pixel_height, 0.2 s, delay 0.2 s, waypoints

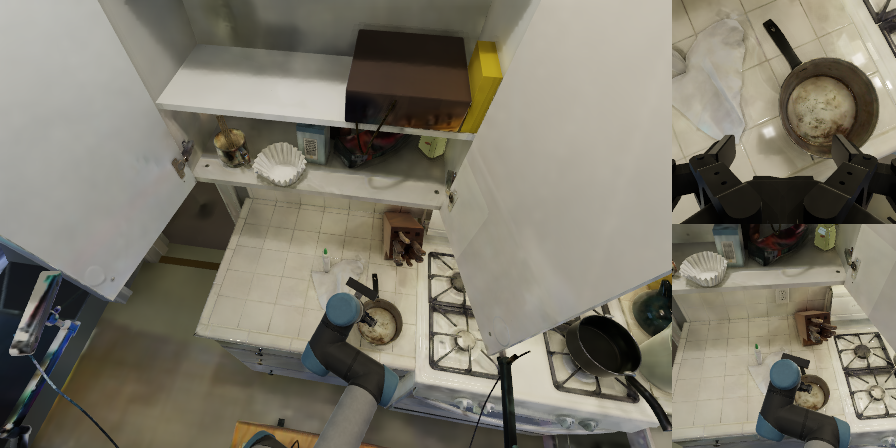R 63 1007 318, 17 95 27, 84 0 -54, 85. Camera 1186, 0 84 54, 100 0 0

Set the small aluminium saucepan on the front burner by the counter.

R359308131512485484500
